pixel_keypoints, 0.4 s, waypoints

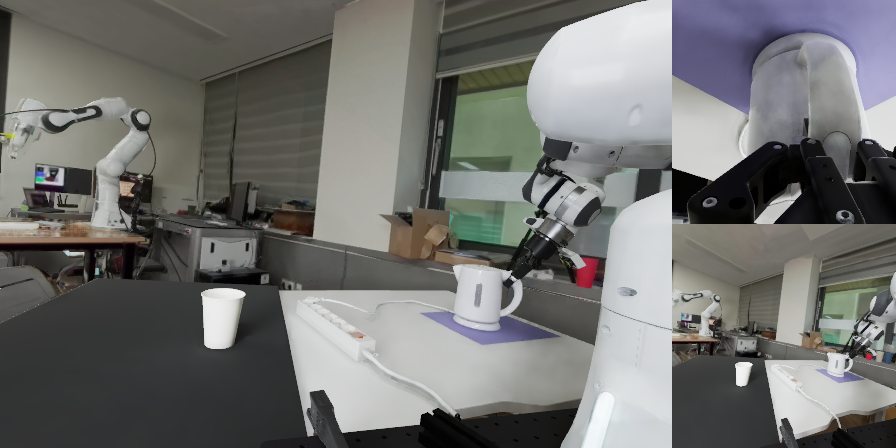R 521 178 1004, -56 79 24, -40 -1 -92, 20. Camera 311, 10 -99 -4

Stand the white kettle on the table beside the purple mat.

R699537500671582491671583509
